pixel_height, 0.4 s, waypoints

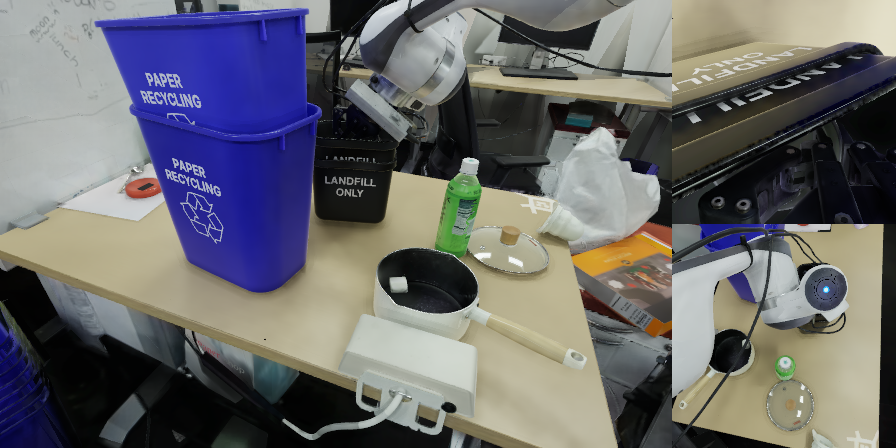R 12 306 784, -54 82 20, -79 -57 22, 9. Camera 468, 1 54 84, 100 -2 0

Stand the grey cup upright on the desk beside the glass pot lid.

R347076321481500498491
